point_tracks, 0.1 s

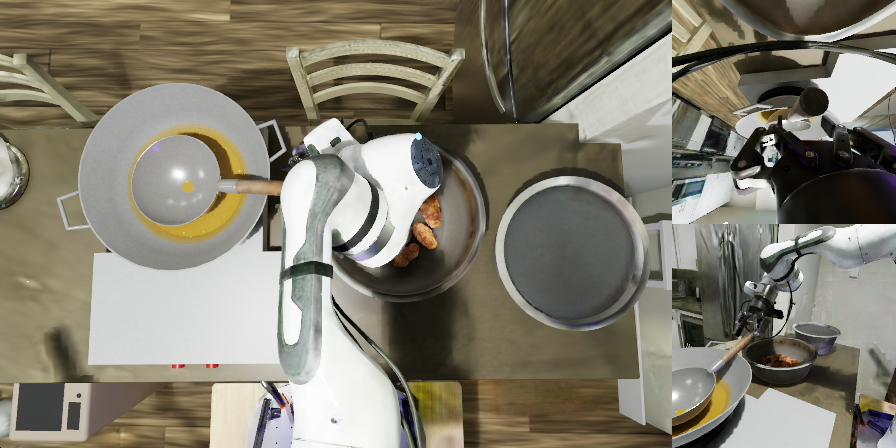R -101 -70 771, -63 2 78, -10 99 -11, 70. Camera 1011, -1 -10 -99
0: (321.0, 180.9, 0.678)
1: (286.2, 164.8, 0.776)
2: (280.8, 210.6, 0.766)

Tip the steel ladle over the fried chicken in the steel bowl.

0: (312.5, 181.2, 0.681)
1: (284.9, 164.7, 0.785)
2: (277.4, 209.2, 0.776)
